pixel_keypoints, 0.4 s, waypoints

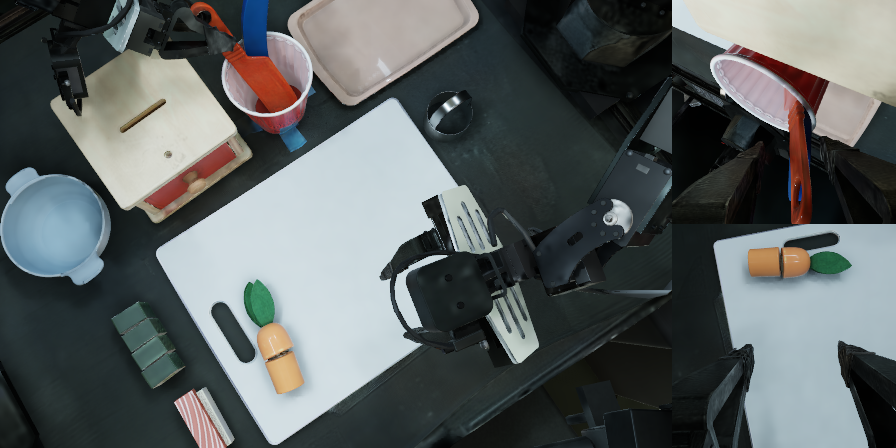R 64 76 547, -64 36 68, -38 -91 13, 52. L -122 -197 596, 74 18 65, -42 -64 65, 35. Camera 704, -1 -14 -99

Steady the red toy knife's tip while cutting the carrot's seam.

R671559501581666501553569501 L263137498376204480381215518
